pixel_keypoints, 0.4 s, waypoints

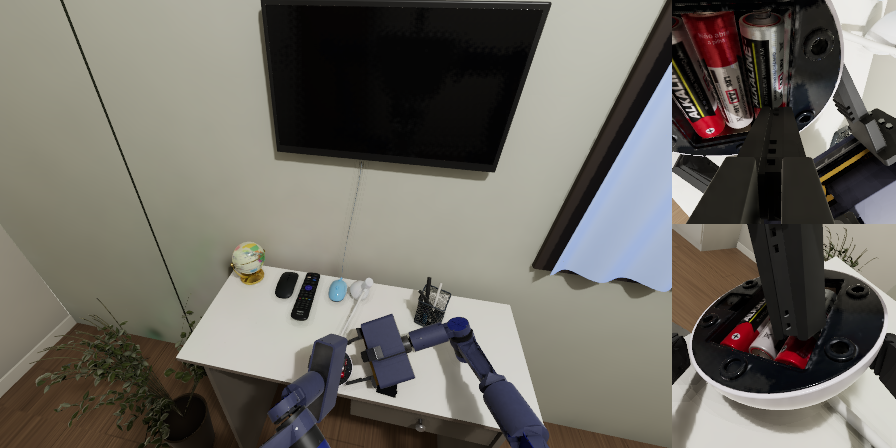R 25 341 783, -93 35 11, -28 -86 42, 79. L 12 330 764, 33 16 93, 20 -97 9, 0. Base. Camera 783, 1 -80 -60

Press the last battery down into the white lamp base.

R556686497515738499505683492 L483730477503698482500719480 B500500500
